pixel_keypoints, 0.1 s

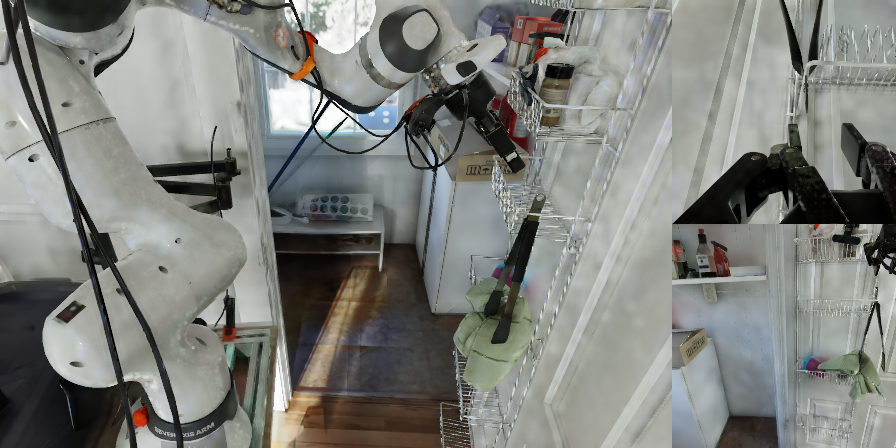R 308 -109 676, 64 74 22, 20 -43 88, 36. Camera 664, 0 -85 -53

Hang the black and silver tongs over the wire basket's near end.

done
